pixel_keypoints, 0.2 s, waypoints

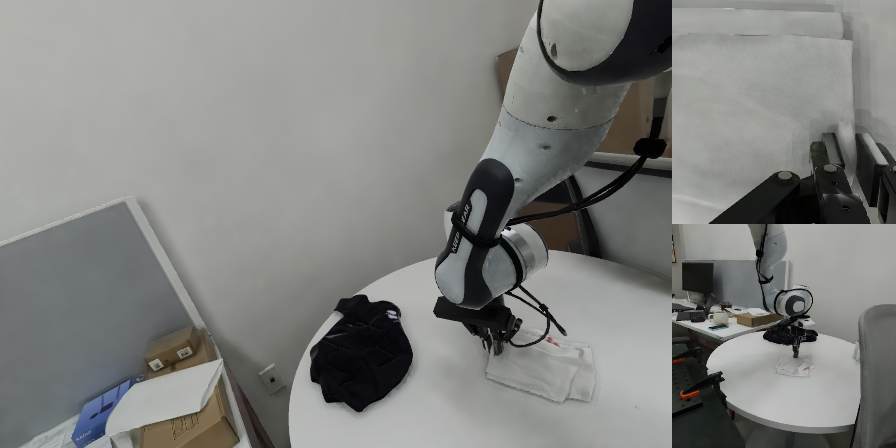R 339 266 724, 31 89 32, -71 -1 70, 11. Camera 596, -32 -89 -32

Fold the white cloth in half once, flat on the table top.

R648619498662689502652686492
